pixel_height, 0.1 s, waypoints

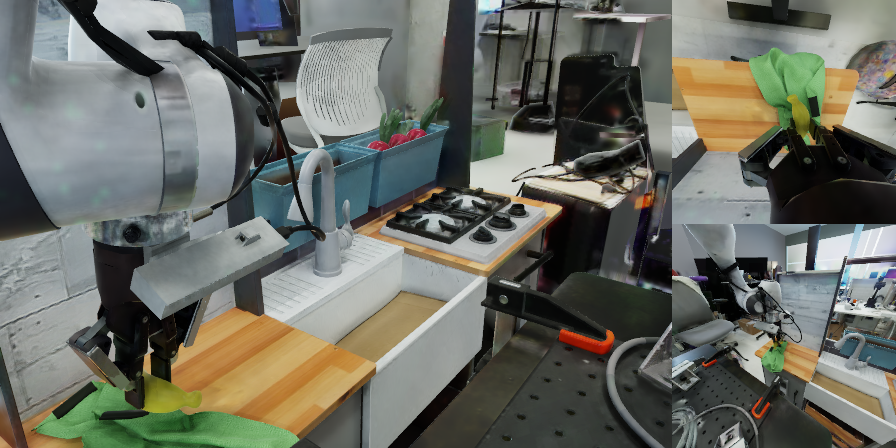R -178 350 447, -8 100 3, -55 -2 -83, 24. Camera 434, 0 38 93, 100 0 0

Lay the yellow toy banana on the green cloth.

R149398076502498501476
